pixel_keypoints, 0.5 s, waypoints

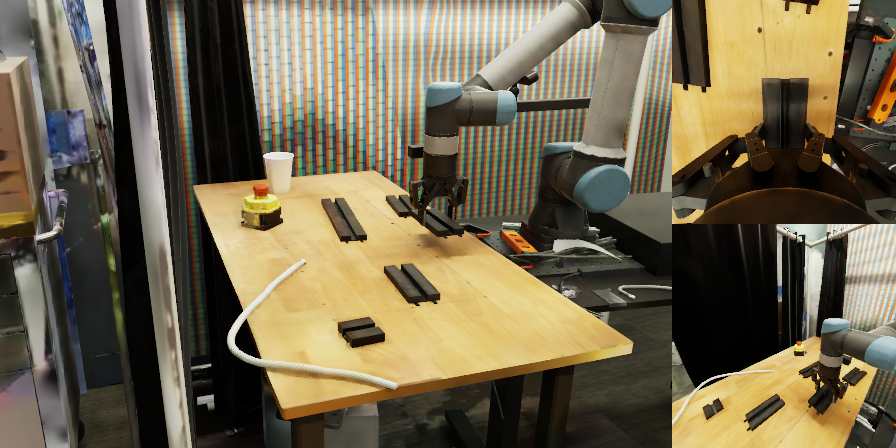R 231 -13 1455, 0 94 33, 96 -9 27, 60. Camera 530, 0 -94 -33

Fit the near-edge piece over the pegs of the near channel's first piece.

R587412576577484580592483569
